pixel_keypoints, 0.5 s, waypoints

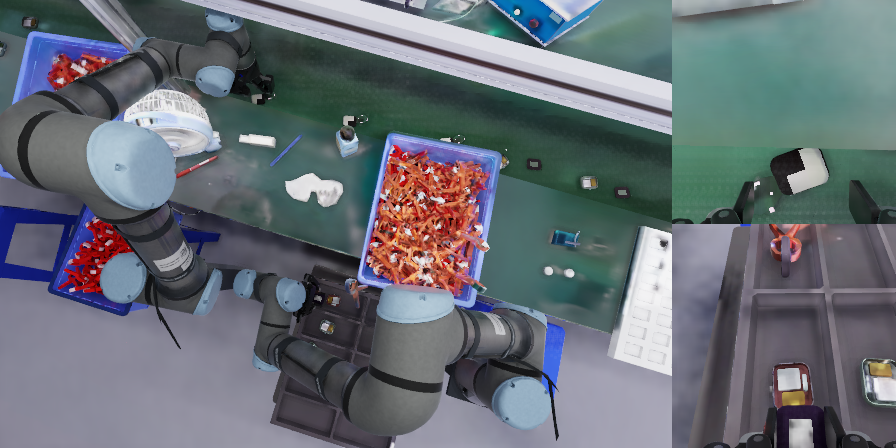R -54 247 1094, 59 30 75, -29 95 -15, 35. L -250 -412 1035, 0 15 99, -97 -26 4, 67. Camera 1008, 0 -15 -99

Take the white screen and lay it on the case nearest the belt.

R470609508494609506493619511 L411269500406299500436310500
